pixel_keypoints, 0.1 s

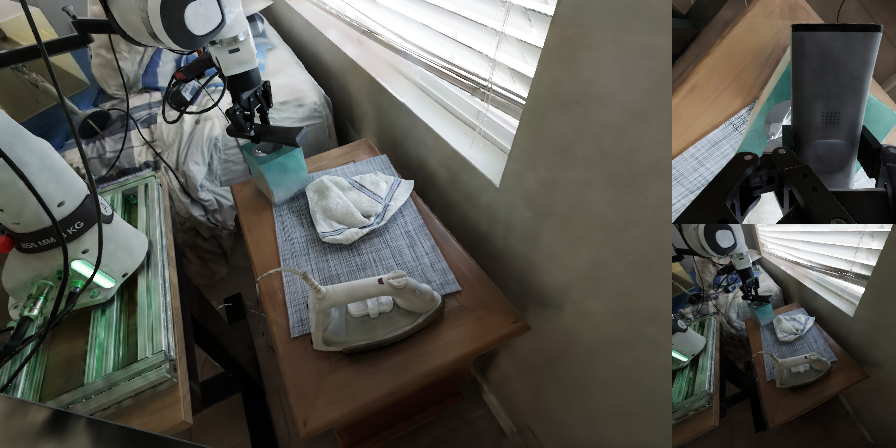R -174 -212 771, 13 65 75, 39 -73 57, 48. Camera 582, -13 -65 -75

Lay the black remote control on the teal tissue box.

R409289500423370515429359485
